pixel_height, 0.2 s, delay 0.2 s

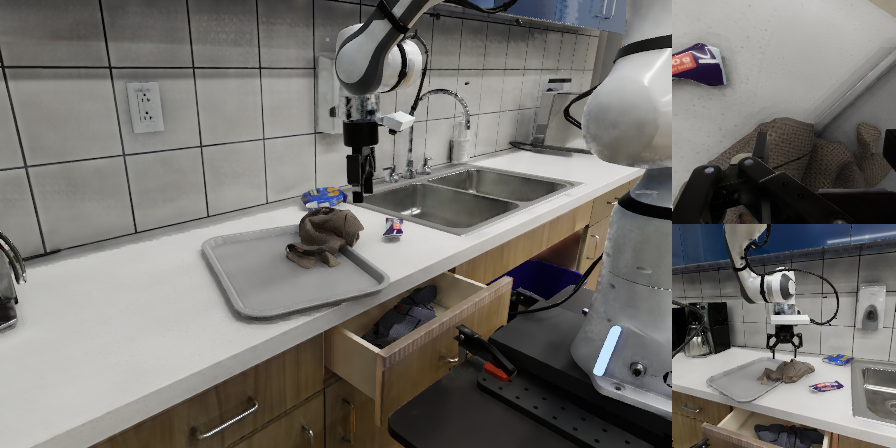R 60 262 945, 6 100 -4, -31 -2 -95, 84. Camera 397, 0 32 95, 100 0 0

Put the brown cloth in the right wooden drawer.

R340192137502484503499
